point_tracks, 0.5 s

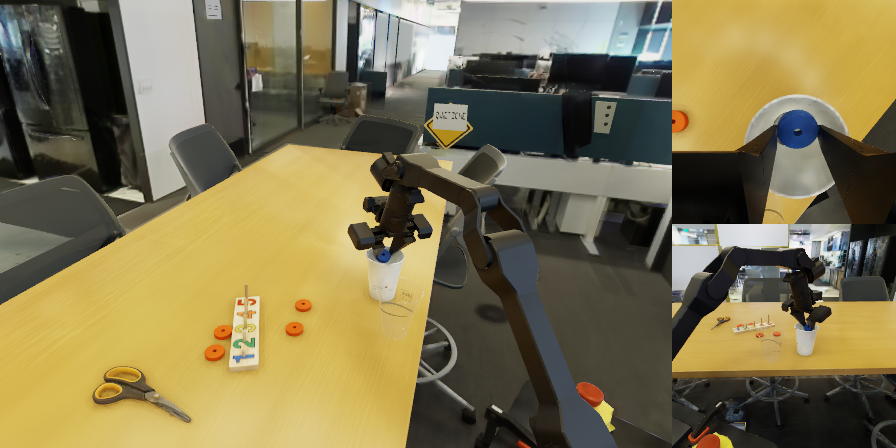R 110 67 927, -15 71 68, 93 -14 35, 33. Camera 559, 3 -91 -42
0: (396.7, 215.2, 0.845)
1: (373.3, 254.7, 0.918)
2: (393.5, 251.0, 0.937)

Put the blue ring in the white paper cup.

0: (395.3, 218.5, 0.851)
1: (373.8, 257.9, 0.924)
2: (391.7, 254.5, 0.940)
